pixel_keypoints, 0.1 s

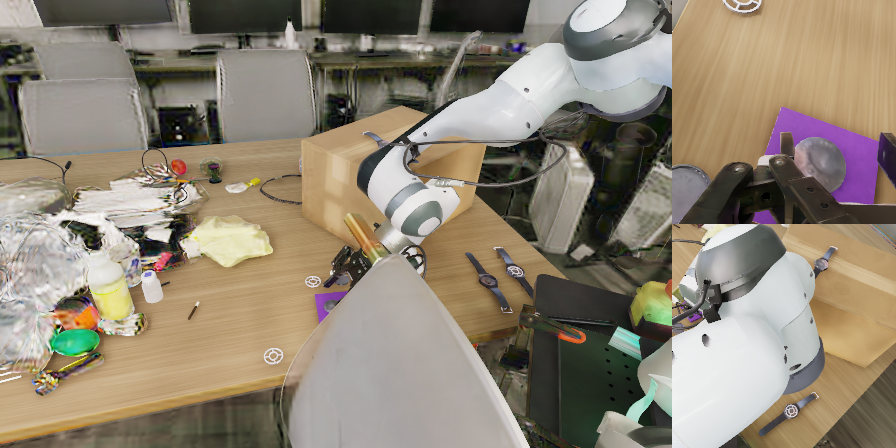R -7 160 941, -69 67 27, -42 -68 61, 54. Camera 700, 3 -83 -55

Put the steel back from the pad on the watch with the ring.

R528547478506623497488581494
